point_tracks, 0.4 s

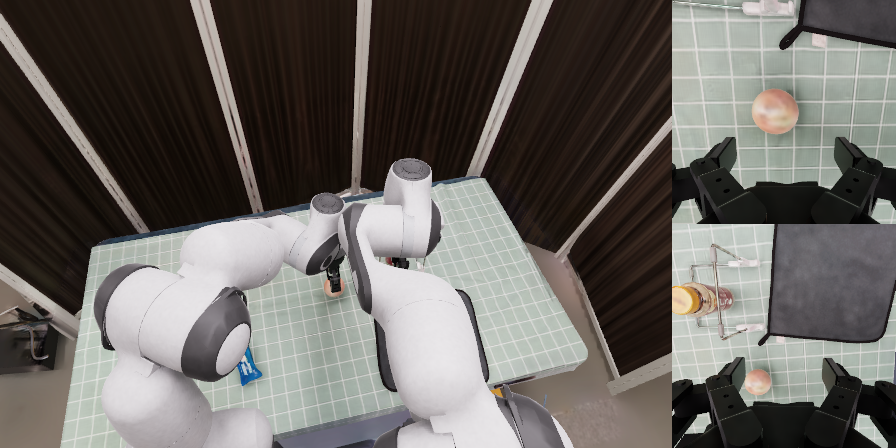R 142 86 1015, 2 57 82, 12 82 -57, 68. L -13 144 1155, 1 58 82, 20 80 -57, 85. Camera 1160, -1 -57 -82
0: (399.1, 232.1, 0.916)
1: (390.3, 244.0, 1.040)
2: (397.5, 274.8, 0.990)
10: (330.5, 253.1, 1.057)
11: (335.2, 292.1, 1.125)
12: (328.0, 259.6, 1.185)

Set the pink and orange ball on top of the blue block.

0: (398.6, 231.6, 0.918)
1: (389.7, 243.7, 1.042)
2: (396.8, 274.4, 0.992)
10: (333.4, 250.5, 1.068)
11: (338.2, 288.8, 1.138)
12: (330.5, 256.6, 1.196)
